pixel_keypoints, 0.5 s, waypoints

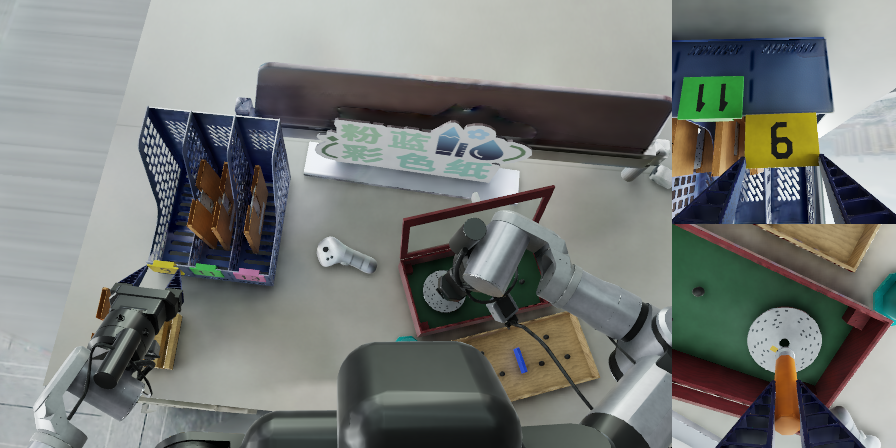R 231 117 1173, -1 31 95, -78 59 -20, 18. L -335 92 1147, 10 -50 86, -99 -10 5, 62. Camera 1255, 0 -33 -94

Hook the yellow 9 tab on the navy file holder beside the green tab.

R630566500621583498612593502 L302626516307566514344572514
